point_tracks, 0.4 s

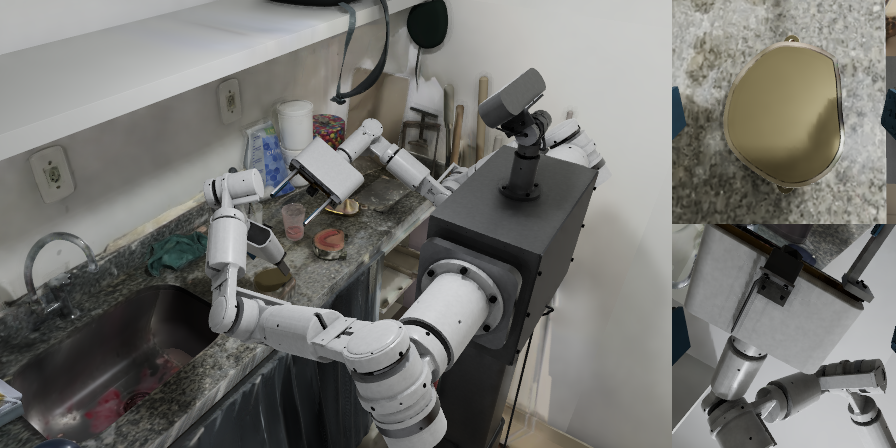R -106 -41 1292, -63 66 -41, 74 66 -8, 94. L -165 94 1337, 24 49 84, 83 35 -44, 94. Camera 948, 0 -83 -56
0: (323.8, 175.3, 1.342)
1: (273.7, 190.8, 1.297)
2: (309.1, 222.6, 1.288)
10: (250.5, 239.5, 1.237)
11: (287.0, 271.3, 1.312)
12: (251.2, 253.6, 1.362)

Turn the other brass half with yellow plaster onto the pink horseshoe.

0: (332.5, 173.2, 1.411)
1: (285.9, 193.8, 1.385)
2: (315.9, 220.4, 1.440)
